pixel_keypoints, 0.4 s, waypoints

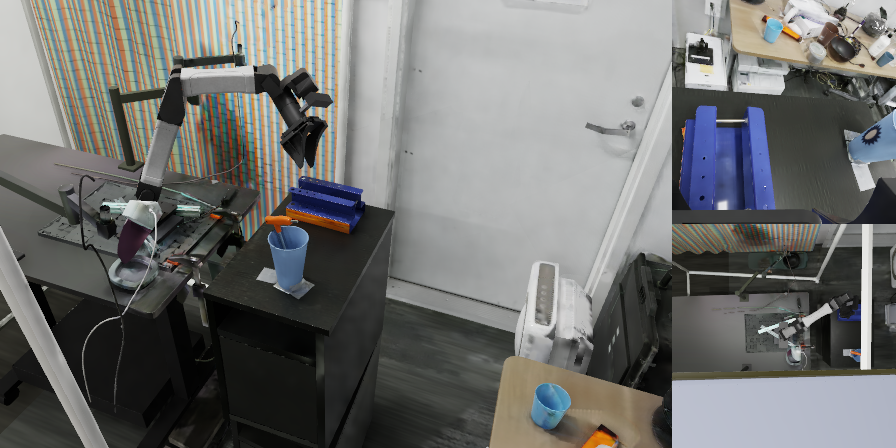R -82 -159 1442, 50 85 -15, -48 13 -87, 50. Camera 872, 2 -81 -58

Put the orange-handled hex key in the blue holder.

R420385415453444406430447402
